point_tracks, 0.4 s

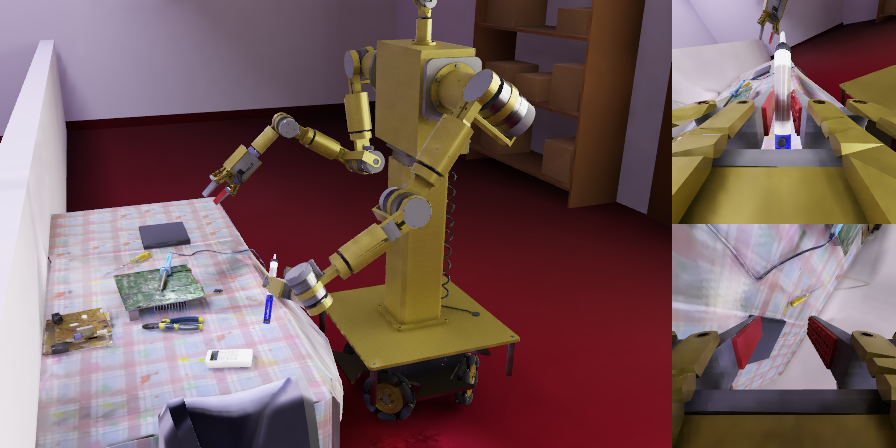R -420 -92 2349, -69 73 3, -46 -40 -79, 51. L -167 156 1861, -37 -6 93, 89 25 38, 18. Base. Camera 907, 0 -94 -34
0: (236.0, 171.1, 2.346)
1: (218.1, 201.4, 2.377)
2: (205.5, 192.4, 2.321)
10: (287.4, 288.7, 1.750)
11: (280.1, 283.6, 1.869)
12: (267.0, 280.5, 1.854)
base: (0.000, 0.000, 0.000)

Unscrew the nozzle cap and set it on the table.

0: (236.1, 170.9, 2.346)
1: (218.2, 201.2, 2.378)
2: (205.5, 192.2, 2.321)
10: (274.2, 276.4, 1.826)
11: (262.0, 272.6, 1.938)
12: (255.4, 271.2, 1.929)
